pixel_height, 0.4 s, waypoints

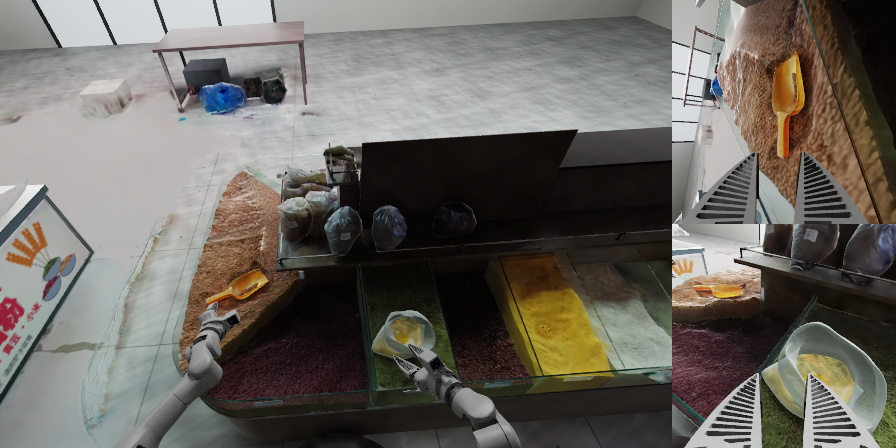R 193 1103 479, -40 57 72, 84 -9 54, 54. L -491 1159 681, -24 61 75, 37 77 -51, 48. Camera 1379, -2 71 70, 100 3 0

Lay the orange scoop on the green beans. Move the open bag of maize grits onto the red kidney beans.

R405345271486487478501 L221298120499503508501
